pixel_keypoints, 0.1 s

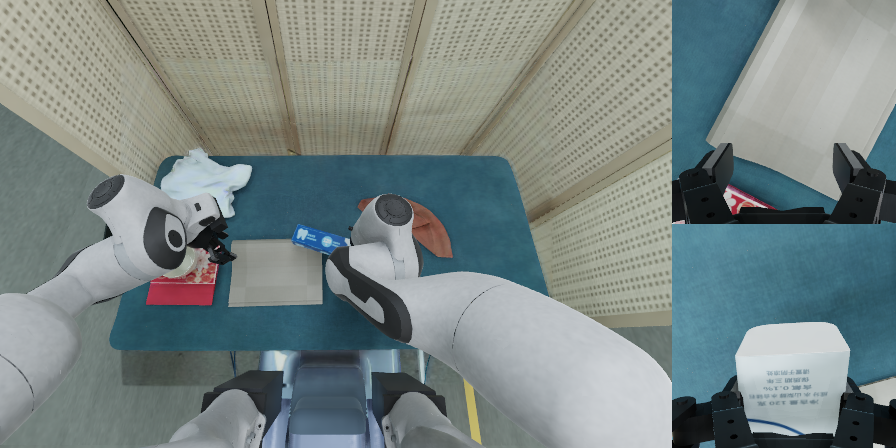R 56 82 774, -15 33 93, -30 88 -36, 48. L -299 61 719, 22 35 91, 50 77 -41, 64. Camera 877, 1 -37 -93

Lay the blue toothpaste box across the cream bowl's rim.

R522522492514532484512545502 L374511491407555489399511494
